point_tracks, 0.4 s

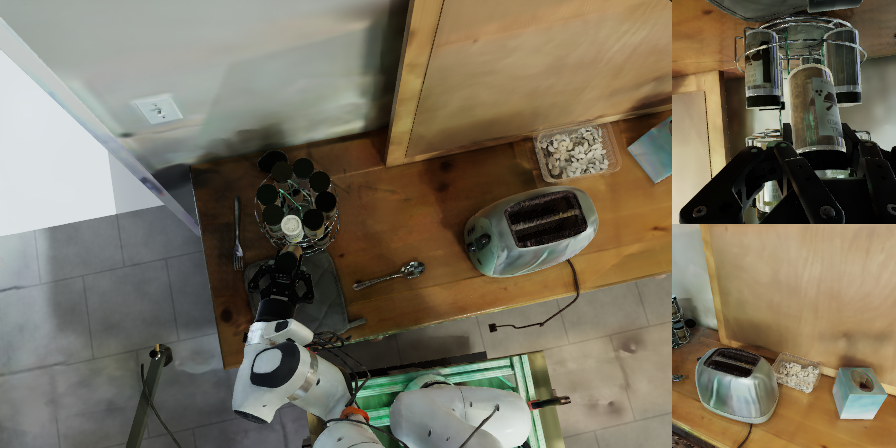R -100 74 1324, 15 -81 57, -98 -19 -1, 43. Camera 1448, 0 -23 -97
0: (277.6, 308.5, 1.255)
1: (303.7, 261.4, 1.324)
2: (274.4, 255.9, 1.323)

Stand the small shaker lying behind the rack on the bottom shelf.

0: (274.4, 307.0, 1.271)
1: (293.3, 257.7, 1.333)
2: (282.6, 255.3, 1.333)
